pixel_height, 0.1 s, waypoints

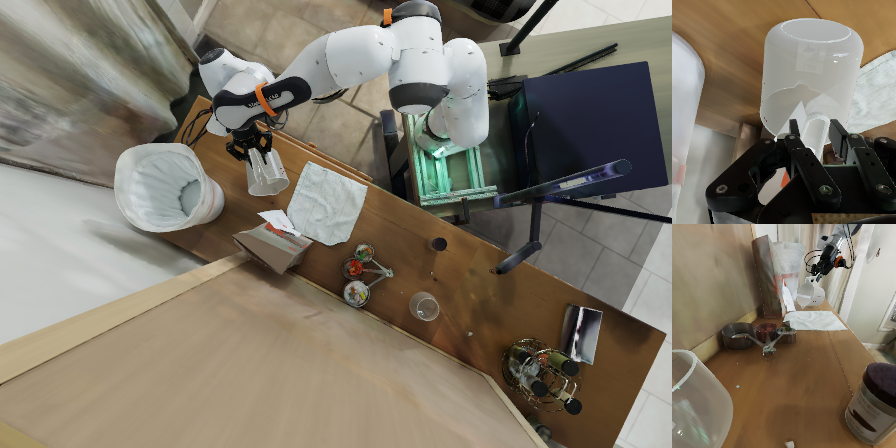R -235 1218 235, 18 79 -59, 95 0 30, 35. Camera 1368, 0 100 4, 100 0 0

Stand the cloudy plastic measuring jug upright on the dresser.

R261161155529503508499
